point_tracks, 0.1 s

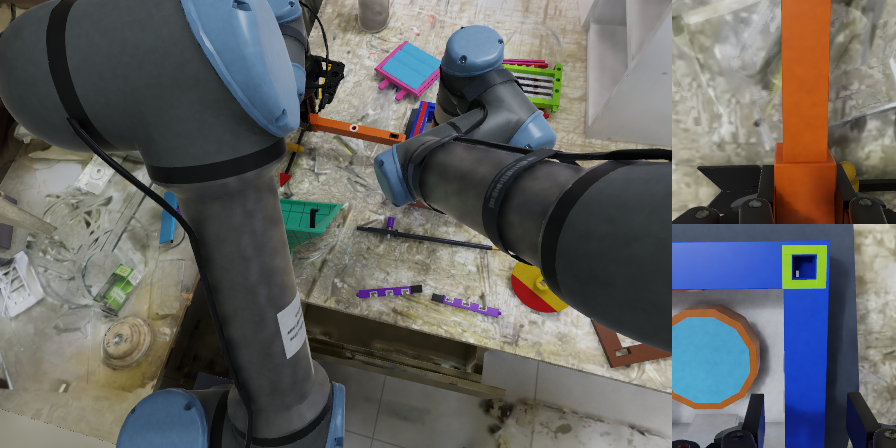R 211 -106 853, 11 39 91, -31 89 -34, 44. L -60 -233 992, 12 39 91, -31 89 -34, 29. Camera 885, -13 -40 -91
0: (453.2, 133.3, 0.743)
1: (448.6, 155.4, 0.864)
2: (441.3, 183.3, 0.842)
10: (298.8, 84.6, 0.883)
11: (305.9, 129.7, 0.984)
12: (313.1, 112.2, 1.001)

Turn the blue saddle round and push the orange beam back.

0: (452.5, 134.4, 0.747)
1: (448.9, 156.3, 0.867)
2: (441.6, 184.0, 0.846)
10: (298.8, 84.5, 0.883)
11: (308.0, 124.4, 0.989)
12: (311.0, 117.3, 0.996)
